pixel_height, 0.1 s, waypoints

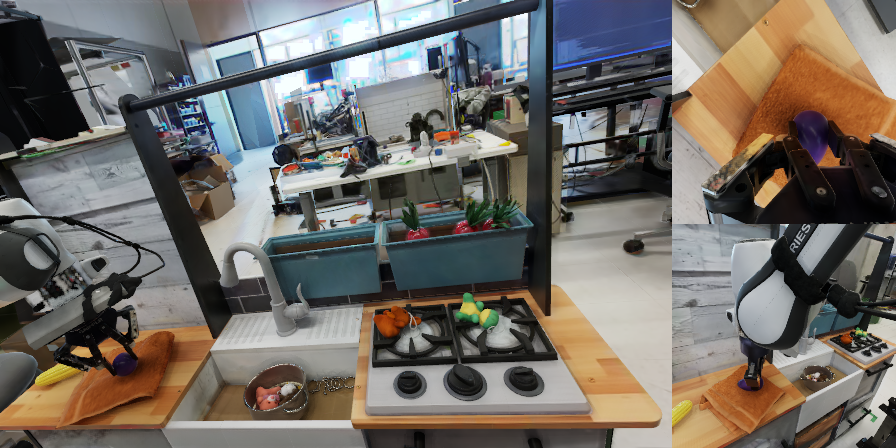R -509 387 488, 9 99 6, -72 11 -69, 36. Camera 443, -8 37 93, 98 21 0

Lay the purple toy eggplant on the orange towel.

R122362055502502499464
